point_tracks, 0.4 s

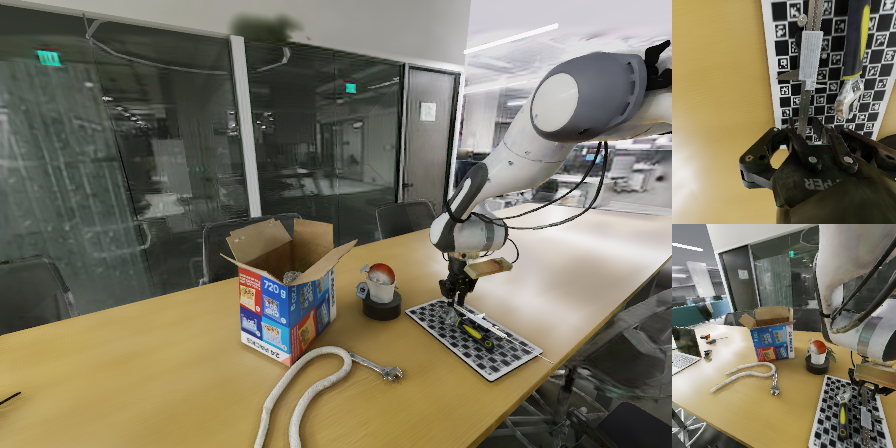R 382 252 865, 2 95 30, -93 12 -34, 38. Camera 531, -3 -96 -29
0: (460.4, 269.0, 0.829)
1: (463.0, 301.1, 0.874)
2: (448.7, 305.1, 0.855)

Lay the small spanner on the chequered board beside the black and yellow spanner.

0: (455.4, 250.4, 0.786)
1: (457.6, 285.3, 0.831)
2: (443.8, 289.7, 0.807)
